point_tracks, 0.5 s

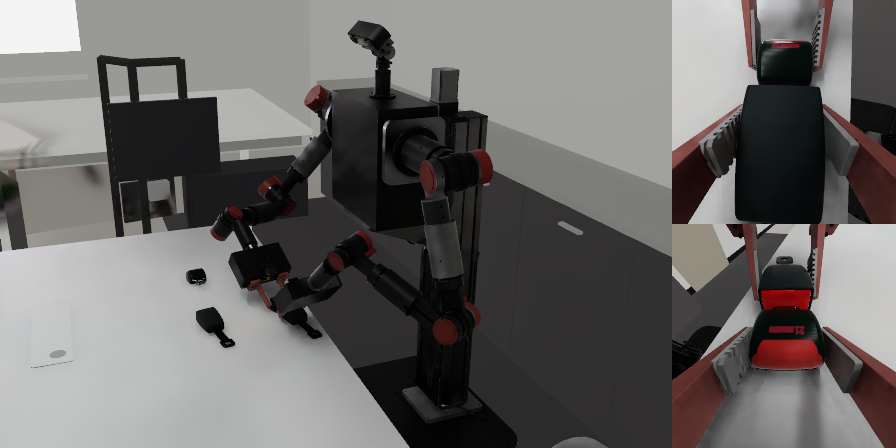R -150 196 1895, 45 77 -46, -84 19 -51, 50. L -114 214 1842, -41 46 79, 82 -20 54, 50. Base. Camera 855, 0 -94 -34
0: (259.1, 263.3, 1.950)
1: (289.7, 296.8, 1.913)
2: (265.7, 303.5, 1.877)
10: (308.7, 290.7, 1.748)
11: (302.3, 305.8, 1.861)
12: (278.6, 313.0, 1.823)
base: (0.000, 0.000, 0.000)

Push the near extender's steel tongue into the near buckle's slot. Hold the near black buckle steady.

0: (259.1, 263.4, 1.951)
1: (293.0, 296.1, 1.919)
2: (262.2, 304.6, 1.873)
10: (308.4, 290.9, 1.746)
11: (305.3, 305.1, 1.865)
12: (274.7, 314.4, 1.816)
